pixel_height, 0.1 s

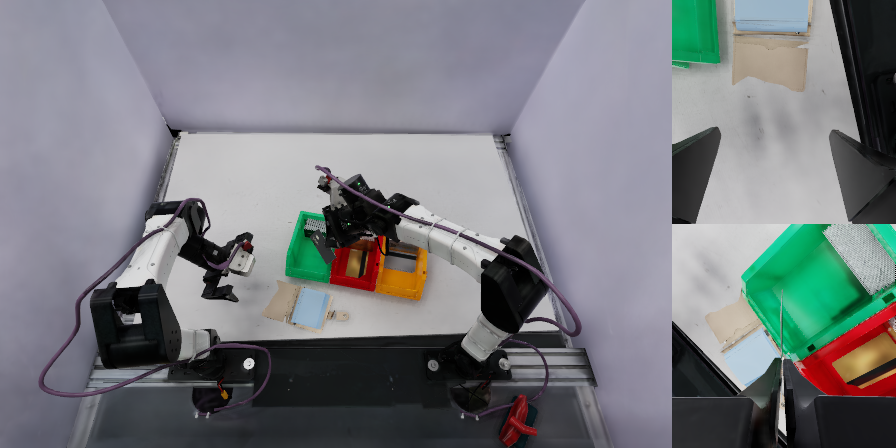R -13 802 431, -61 75 26, 71 36 60, 0. L -217 822 339, 68 72 -15, -22 0 -98, 90. Camera 957, 0 86 52, 100 -1 0

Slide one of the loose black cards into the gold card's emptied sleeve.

R327245154481511524499 L257272136499490477499
